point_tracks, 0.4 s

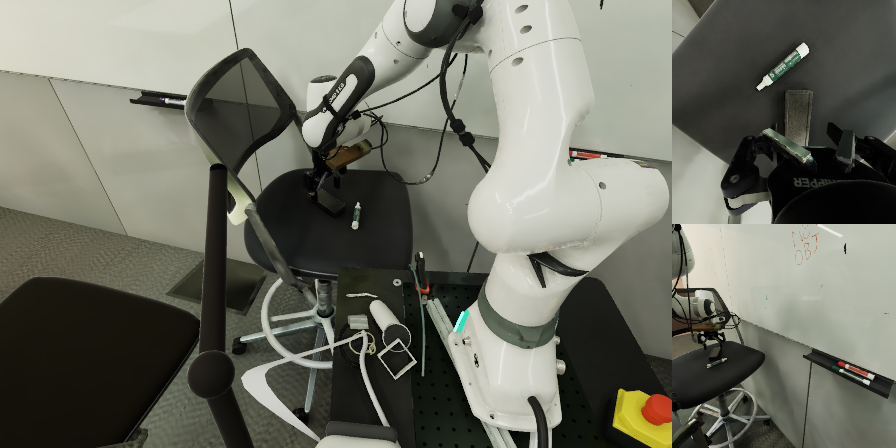R -30 -90 1161, 0 76 64, -71 45 -53, 84. Camera 643, 0 -74 -67
0: (325.2, 159.3, 1.084)
1: (338.2, 187.2, 1.189)
2: (313.0, 201.3, 1.133)

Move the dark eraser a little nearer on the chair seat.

0: (325.1, 167.4, 1.101)
1: (338.0, 192.9, 1.209)
2: (313.2, 207.9, 1.155)
